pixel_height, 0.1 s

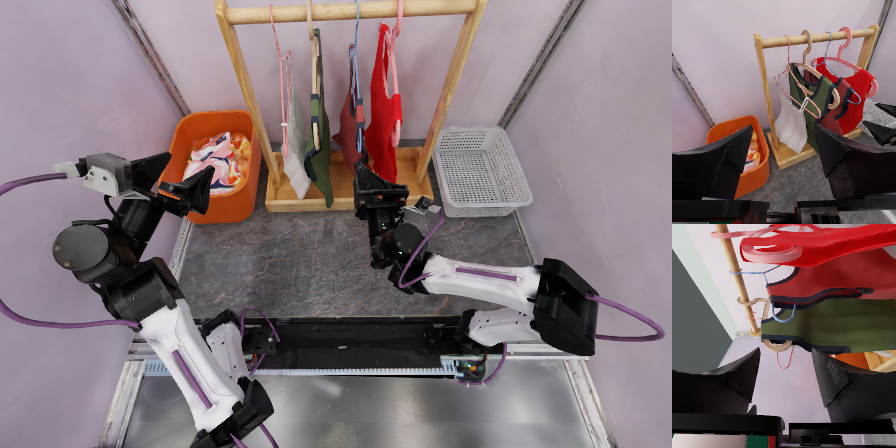R 40 499 403, -3 -18 98, 0 98 18, 71. L -277 377 339, 34 -24 91, 94 6 -34, 85. Camera 855, -3 87 49, 100 3 0

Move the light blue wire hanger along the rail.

R362168360500499500495 L184164478
